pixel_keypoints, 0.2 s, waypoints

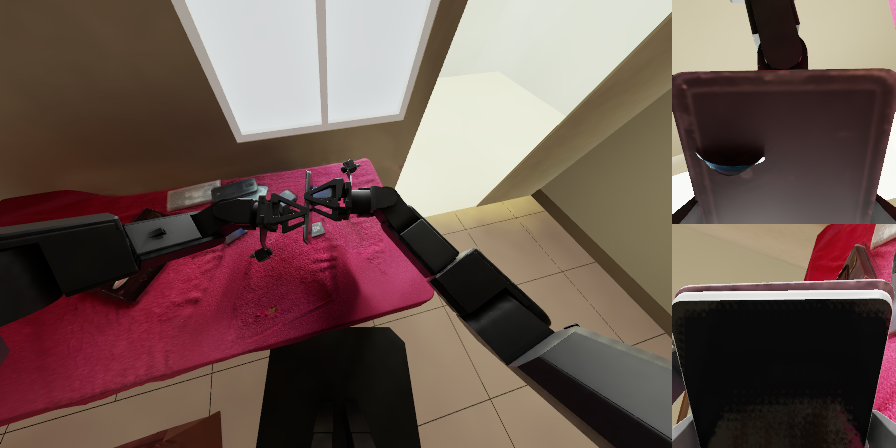R -57 -52 470, -100 -1 -1, -1 22 98, 74. L -73 -20 462, 100 1 1, -1 21 98, 73. Base. Camera 563, 1 -53 -85

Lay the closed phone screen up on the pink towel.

R526468501473458519478475486 L417487499472496523465477466 B500500500
